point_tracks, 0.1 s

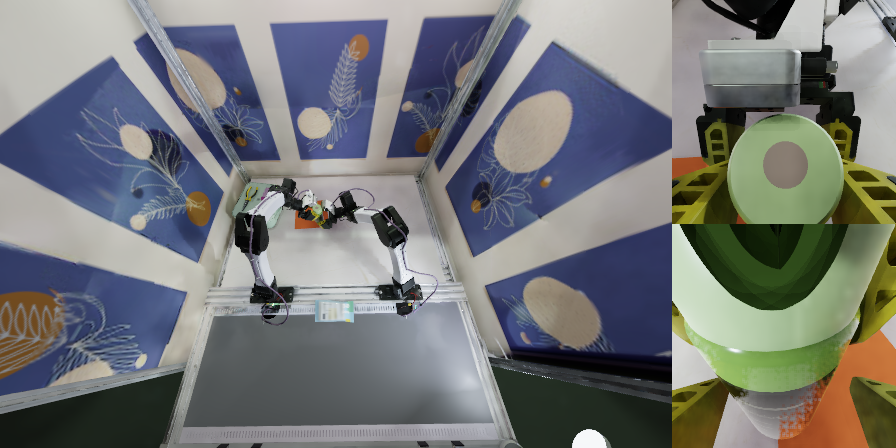R -88 -38 1016, -93 18 31, 0 -85 52, 84. L -96 -62 965, 83 28 47, 1 85 -52, 50. Camera 942, -2 -50 -86
0: (340.6, 212.5, 0.979)
1: (319.3, 225.2, 0.989)
2: (320.2, 209.1, 1.043)
10: (295.4, 204.1, 0.908)
11: (317.0, 217.5, 0.947)
12: (317.6, 206.4, 0.983)

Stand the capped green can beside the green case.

0: (346.4, 212.2, 0.976)
1: (324.9, 225.1, 0.983)
2: (325.3, 208.7, 1.038)
10: (287.2, 205.5, 0.905)
11: (309.5, 214.8, 0.958)
12: (309.6, 210.2, 0.973)
